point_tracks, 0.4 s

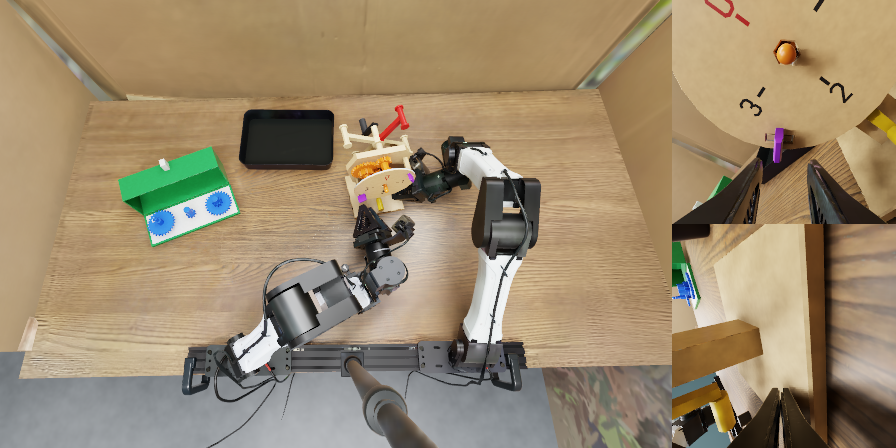R 165 -77 945, -81 27 51, 58 25 78, 0. L 73 -30 823, -22 -92 33, 56 16 81, 29. Camera 893, -1 -33 -94
0: (438.2, 181.4, 0.883)
1: (394.3, 194.9, 0.937)
2: (397.5, 197.2, 0.953)
10: (379.8, 259.2, 0.783)
11: (371.5, 213.3, 0.843)
12: (361.5, 209.5, 0.803)

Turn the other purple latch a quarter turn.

0: (438.3, 185.4, 0.899)
1: (397.0, 200.9, 0.961)
2: (400.7, 203.0, 0.975)
10: (376.2, 252.7, 0.785)
11: (368.3, 207.4, 0.845)
12: (359.5, 202.6, 0.803)
